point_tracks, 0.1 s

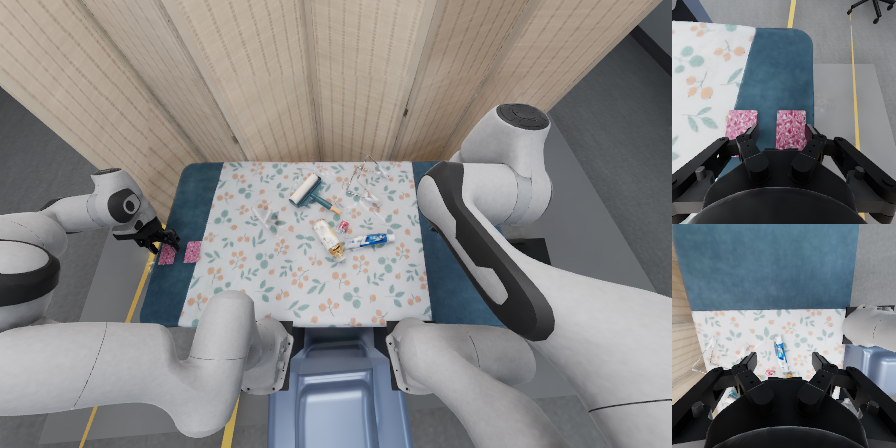R 263 -30 621, 0 38 93, -3 93 -38, 85. L -648 100 860, 4 77 64, -100 7 -3, 72. Camera 868, -1 -38 -92
0: (452.4, 190.6, 0.510)
1: (429.2, 196.4, 0.641)
2: (434.1, 230.9, 0.602)
10: (148.1, 226.3, 0.783)
11: (153.6, 251.2, 0.859)
12: (178.2, 249.5, 0.861)

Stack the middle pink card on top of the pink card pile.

10: (156.4, 225.6, 0.778)
11: (161.5, 250.8, 0.853)
12: (186.1, 248.9, 0.855)
